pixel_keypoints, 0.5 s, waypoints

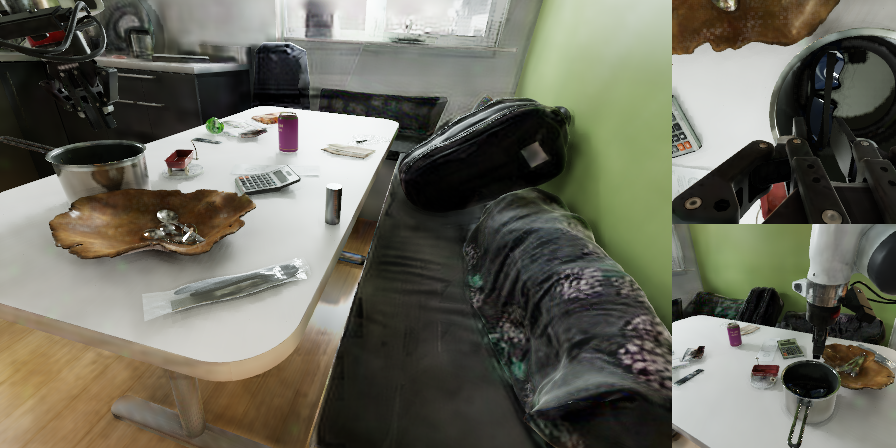R -450 -195 632, 17 84 51, -99 15 8, 25. Camera 331, 6 -87 -49

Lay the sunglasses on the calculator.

R240265554283359549264364547
